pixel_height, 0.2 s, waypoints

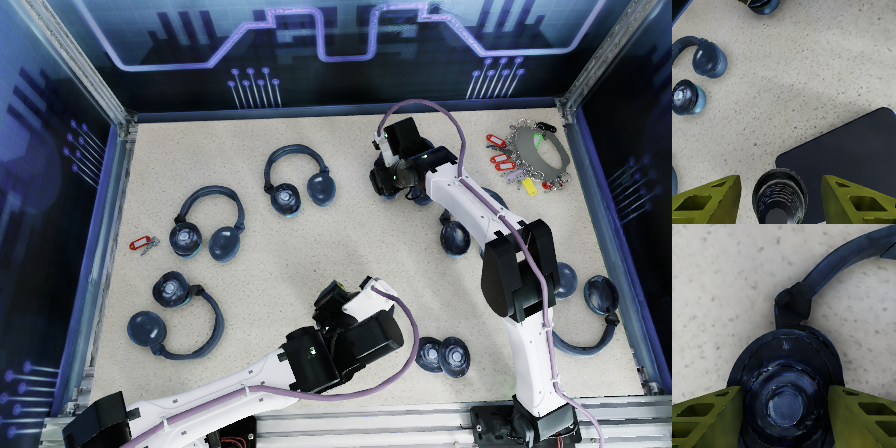R 113 872 499, -19 88 43, 91 -1 41, 44. L 13 765 187, 12 70 70, 73 42 -54, 44. Camera 917, -1 92 40, 100 1 0

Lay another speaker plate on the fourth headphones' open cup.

R388177043501499501476 L348298153500500500501
